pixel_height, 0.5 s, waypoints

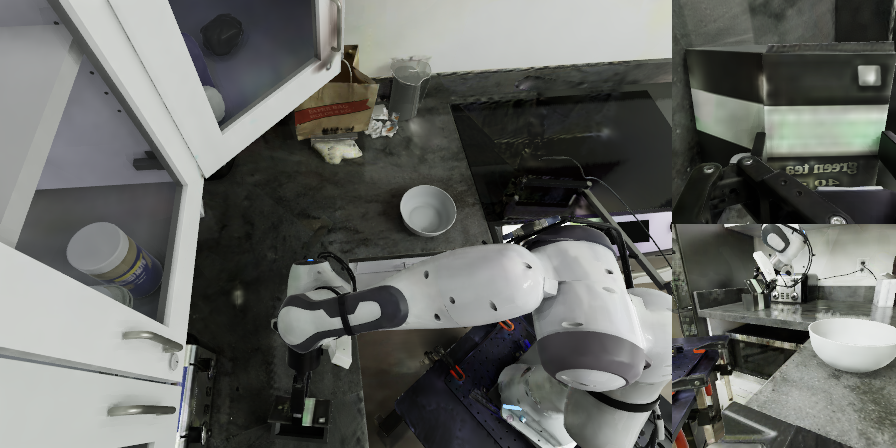R -76 910 0, -7 60 -80, -5 -80 -60, 85. Camera 1031, 0 89 46, 100 0 0

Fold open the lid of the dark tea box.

R296406127458498502490
